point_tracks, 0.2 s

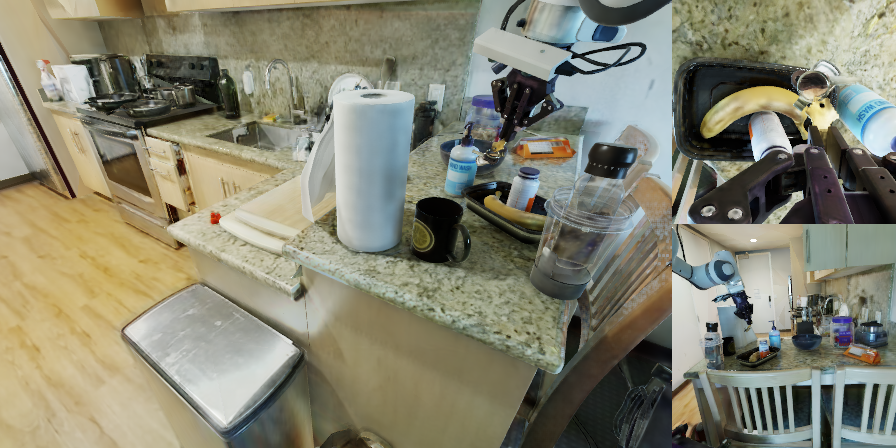R 332 -175 623, 0 69 72, -50 -62 60, 10. Camera 381, -2 -85 -52
0: (536.6, 68.1, 0.537)
1: (515.2, 136.7, 0.614)
2: (502.5, 129.6, 0.632)

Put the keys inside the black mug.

0: (529.3, 67.1, 0.505)
1: (507.7, 136.4, 0.590)
2: (498.3, 131.6, 0.601)
